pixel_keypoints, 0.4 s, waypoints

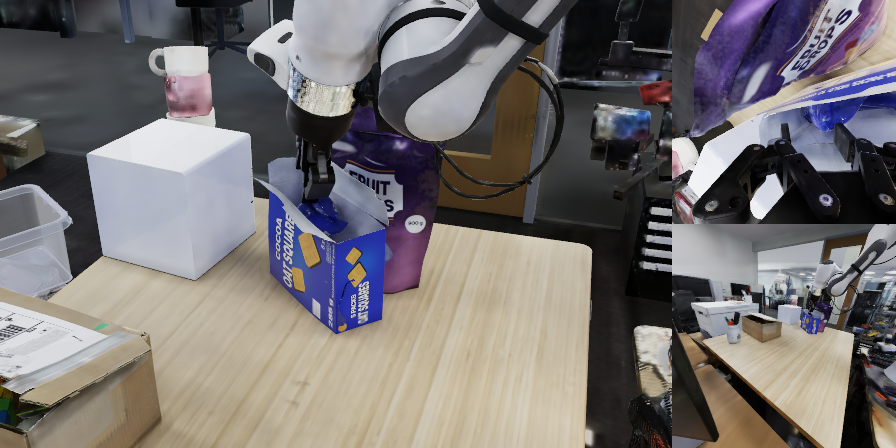R -36 -56 931, -14 55 82, 15 84 -53, 49. Camera 532, 0 -89 -46

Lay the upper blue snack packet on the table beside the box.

R487346497470405498479475496
